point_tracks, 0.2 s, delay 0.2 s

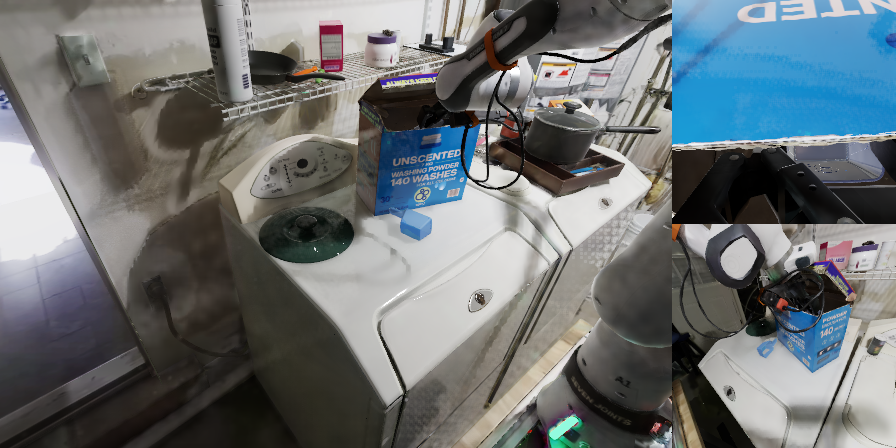R 266 -256 971, -17 37 91, -96 16 -24, 63. Camera 555, 1 -81 -58
0: (453.7, 100.7, 0.861)
1: (446.2, 129.3, 0.981)
2: (419.4, 132.2, 0.960)

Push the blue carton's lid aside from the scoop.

0: (453.5, 107.7, 0.872)
1: (439.2, 135.3, 0.988)
2: (425.7, 136.8, 0.977)
